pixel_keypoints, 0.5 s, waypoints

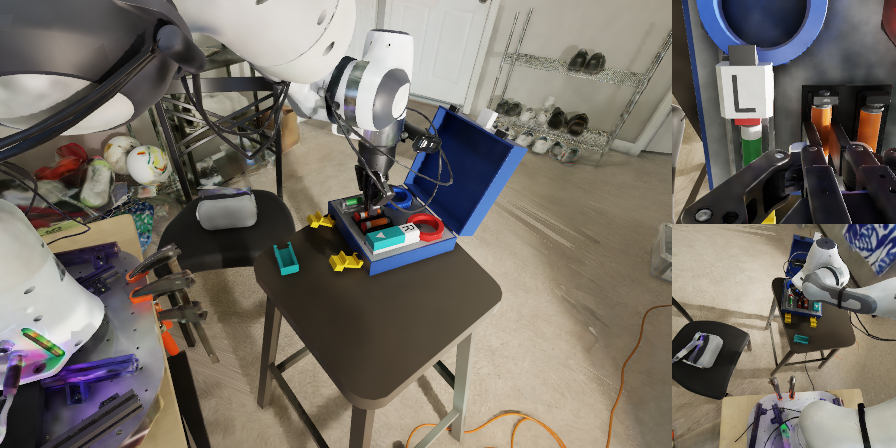R 77 -33 738, -2 78 62, 39 58 -72, 13. Camera 441, 3 -77 -64

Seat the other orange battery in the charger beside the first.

R537409496529471507539489492
